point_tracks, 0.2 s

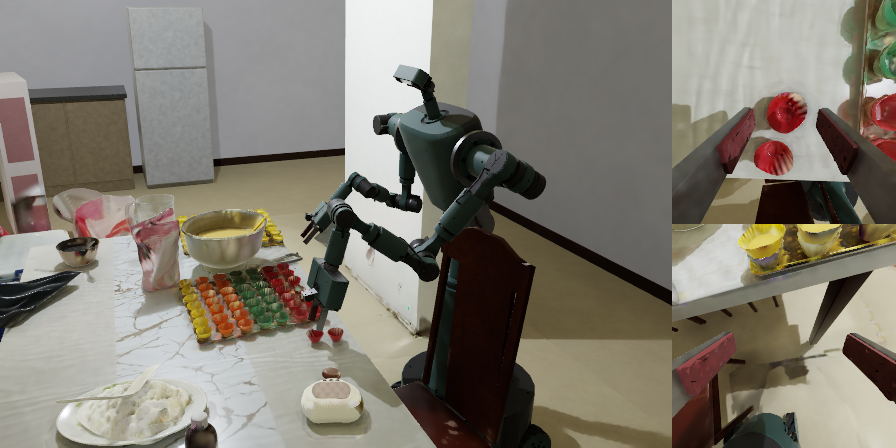R -112 49 2246, -64 77 7, -15 -22 96, 86. L -50 246 1561, -26 94 24, -36 -32 88, 48. Camera 827, 0 -94 -34
0: (326.4, 212.2, 2.237)
1: (307.1, 240.8, 2.194)
2: (304.0, 234.0, 2.297)
10: (328.3, 277.6, 1.533)
11: (311.9, 314.8, 1.591)
12: (320.8, 327.0, 1.532)

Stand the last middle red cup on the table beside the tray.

0: (322.9, 216.1, 2.195)
1: (301.3, 245.2, 2.166)
2: (301.9, 236.5, 2.268)
10: (328.4, 277.6, 1.533)
11: (311.9, 314.8, 1.591)
12: (320.9, 327.0, 1.532)
